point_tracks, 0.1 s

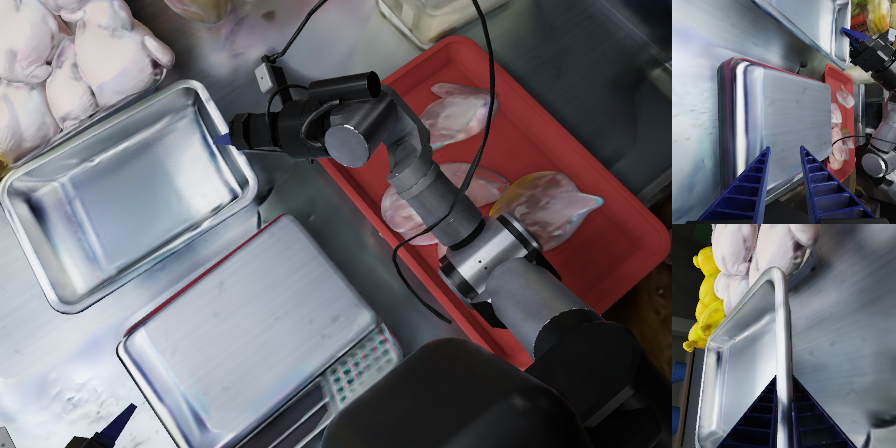R -188 -136 969, -82 -6 57, 57 -5 82, 14. L -276 250 774, 27 -51 81, 51 -64 -58, 32. Camera 1026, 0 -33 -94
0: (276.9, 139.3, 0.901)
1: (213.3, 139.9, 0.955)
2: (228.3, 141.2, 0.983)
10: (65.9, 497.2, 0.677)
11: (131.2, 406.4, 0.759)
12: (119.1, 424.4, 0.789)

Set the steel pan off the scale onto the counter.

0: (273.5, 140.0, 0.910)
1: (213.9, 140.4, 0.970)
2: (222.8, 141.2, 0.986)
10: (65.9, 497.2, 0.677)
11: (131.3, 406.2, 0.759)
12: (119.1, 424.5, 0.789)
